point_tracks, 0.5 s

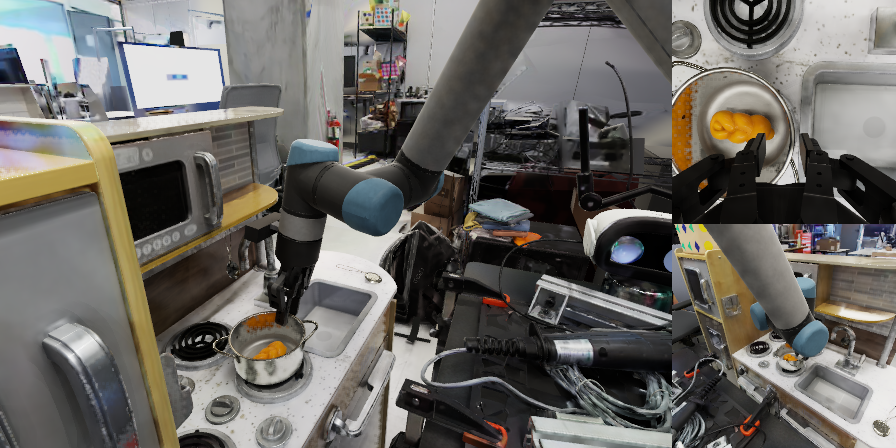R -87 155 663, -18 92 35, 38 -26 89, 32. Camera 482, 0 -93 -37
0: (297.6, 250.8, 0.621)
1: (280.4, 317.1, 0.640)
2: (294.7, 303.7, 0.686)

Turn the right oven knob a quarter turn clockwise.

0: (311.0, 233.1, 0.570)
1: (293.0, 305.9, 0.591)
2: (308.7, 291.0, 0.638)
